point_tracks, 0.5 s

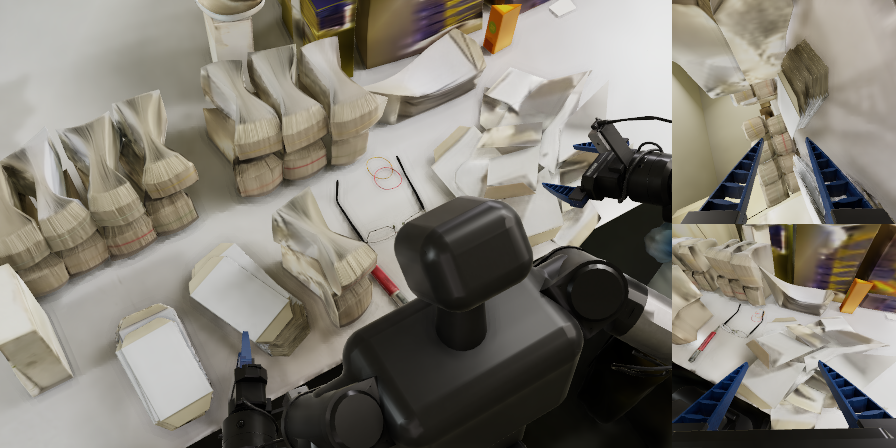R 414 -103 1721, -65 -16 74, 62 -68 39, 101. L -165 219 1675, -8 -73 68, -19 68 70, 58. Camera 1667, 0 -45 -89
0: (622.5, 175.4, 1.632)
1: (546.8, 189.4, 1.698)
2: (582.0, 145.6, 1.745)
10: (243.7, 406.7, 1.593)
11: (239.9, 361.2, 1.702)
12: (245.3, 335.0, 1.647)

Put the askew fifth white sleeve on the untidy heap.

10: (245.3, 396.4, 1.615)
11: (241.3, 352.0, 1.724)
12: (246.9, 325.6, 1.668)
